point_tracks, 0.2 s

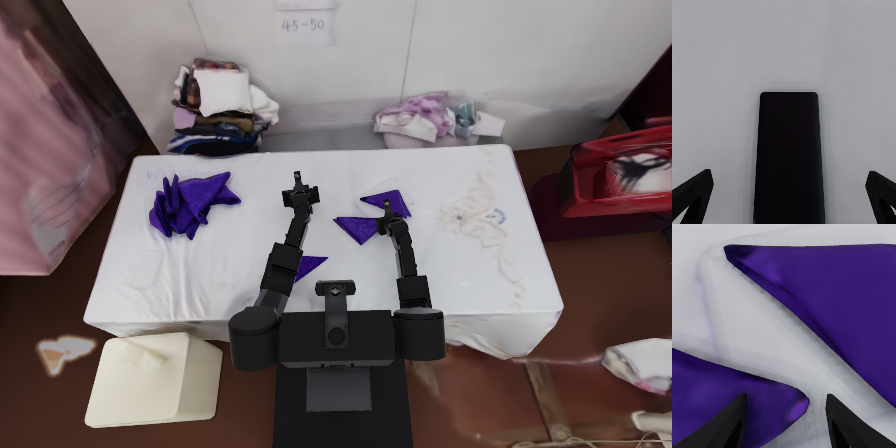R 203 -14 1490, -16 -21 97, 96 -26 10, 51. L -147 -125 1489, -9 -24 97, 99 -15 6, 99. Camera 1343, -2 -47 -88
0: (393.4, 226.6, 1.374)
1: (376.3, 222.7, 1.487)
2: (392.3, 218.4, 1.494)
10: (300.9, 199.3, 1.373)
11: (315.1, 192.3, 1.492)
12: (286.9, 196.3, 1.485)

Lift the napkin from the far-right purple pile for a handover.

0: (393.2, 228.0, 1.384)
1: (376.3, 224.5, 1.496)
2: (392.4, 220.2, 1.504)
10: (300.9, 199.3, 1.373)
11: (315.1, 192.2, 1.492)
12: (286.9, 196.3, 1.485)
